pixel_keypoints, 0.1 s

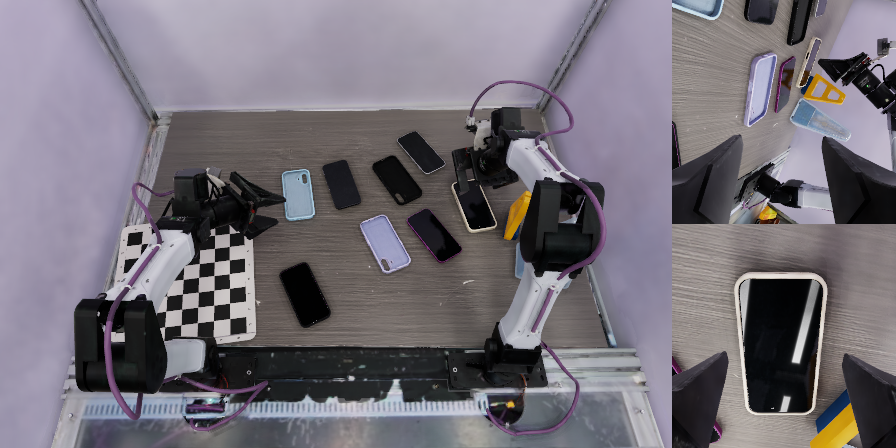R 353 -95 1064, -6 9 99, 98 -18 8, 88. L -134 -32 923, 64 -26 72, 33 -76 -57, 60. Camera 953, -2 -48 -87

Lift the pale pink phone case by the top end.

R660430503617450502661438503 L393499500443454498434500502
